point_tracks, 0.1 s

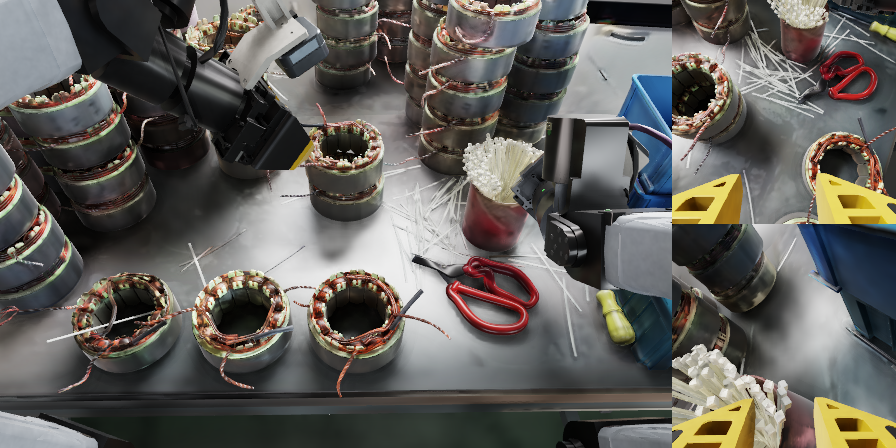R 278 -49 600, 31 -28 91, 71 71 -3, 26. L -42 -88 472, 66 23 71, 46 63 -63, 34. Camera 539, -2 -67 -74
0: (563.3, 208.8, 0.491)
1: (538.5, 173.4, 0.600)
2: (563.9, 198.3, 0.599)
10: (190.1, 84.6, 0.387)
11: (305.7, 151.0, 0.455)
12: (284.6, 124.1, 0.489)

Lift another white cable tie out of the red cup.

0: (563.3, 208.8, 0.491)
1: (538.3, 173.3, 0.600)
2: (564.1, 198.5, 0.599)
10: (194.6, 77.6, 0.386)
11: (313.0, 140.9, 0.453)
12: (291.8, 112.8, 0.486)
